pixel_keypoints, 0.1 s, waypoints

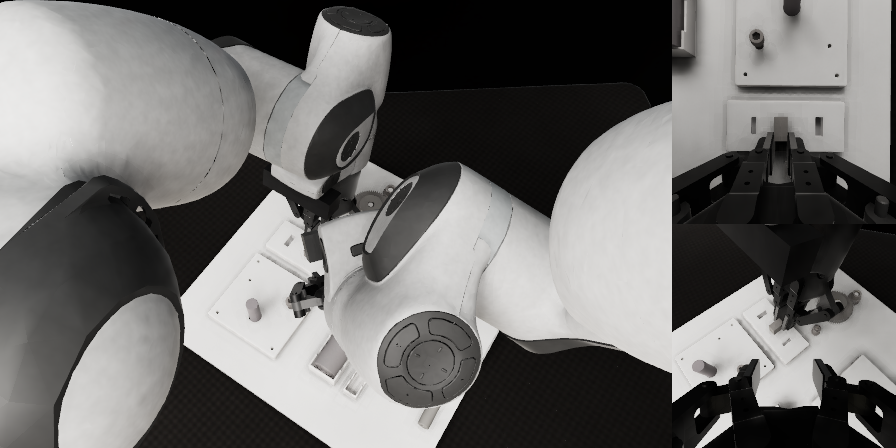R 5 62 716, -17 -8 98, 96 -25 14, 48. L -24 16 836, -13 66 74, -84 -48 27, 11. Camera 771, 0 -50 -87

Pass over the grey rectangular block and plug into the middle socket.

R526608499474589498532566500 L496418495478507494491517498
